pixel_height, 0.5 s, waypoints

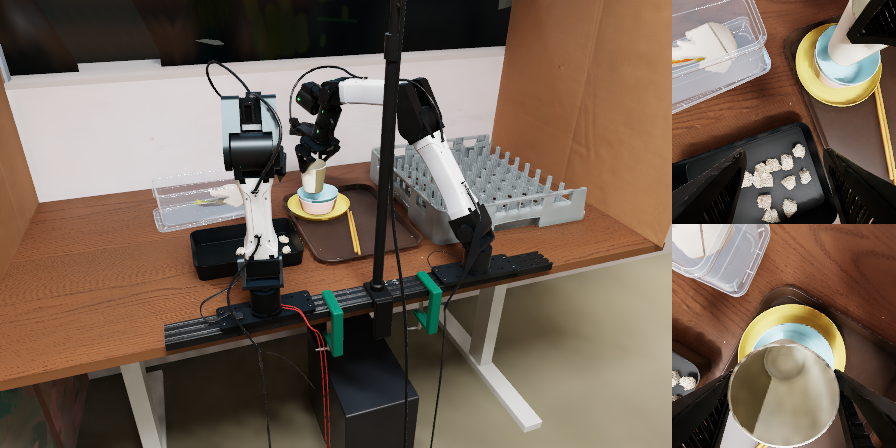R -67 538 1315, -29 93 24, 64 0 77, 75. L -173 509 1161, 4 85 53, 100 -4 -1, 60. Camera 688, 0 49 87, 100 0 0

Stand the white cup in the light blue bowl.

R316180105496502496494 L263184171497497503501
